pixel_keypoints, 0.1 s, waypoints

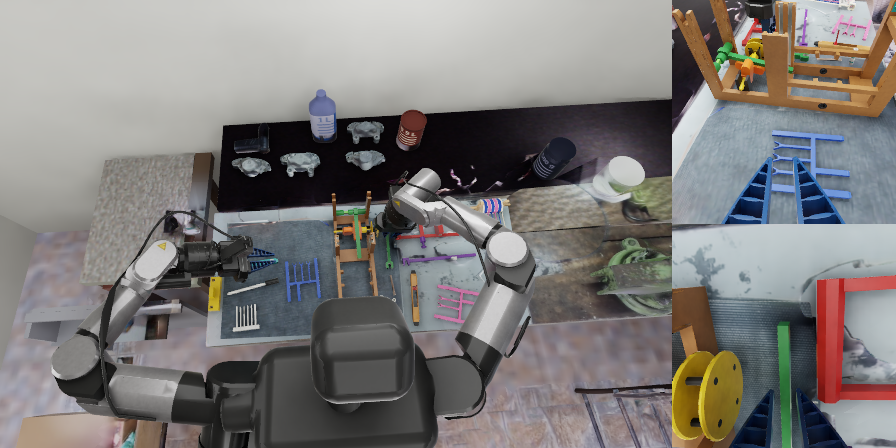R 166 36 1180, -12 39 91, 99 3 12, 17. L -180 95 1029, 85 1 52, 23 89 -39, 15. Camera 1133, -2 -39 -92

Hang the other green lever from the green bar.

R561498510544520509558520509 L391554500435558501434545498
